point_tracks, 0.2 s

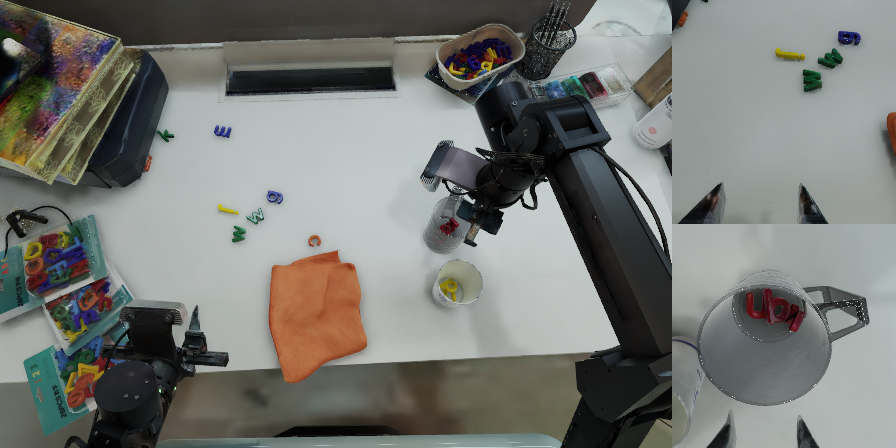R 216 -20 668, -2 31 95, 50 -82 28, 29. L -230 134 647, 3 -61 79, 100 8 3, 35. Camera 755, 0 -37 -93
0: (506.5, 179.7, 0.554)
1: (468.9, 224.2, 0.661)
2: (481.9, 198.5, 0.675)
10: (153.8, 385.4, 0.552)
11: (201.2, 314.4, 0.648)
12: (164.2, 311.6, 0.646)

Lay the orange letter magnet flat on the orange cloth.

0: (519.1, 188.8, 0.545)
1: (475.6, 228.8, 0.654)
2: (491.8, 205.1, 0.666)
10: (169.3, 364.0, 0.554)
11: (216.3, 304.0, 0.658)
12: (180.2, 299.9, 0.657)
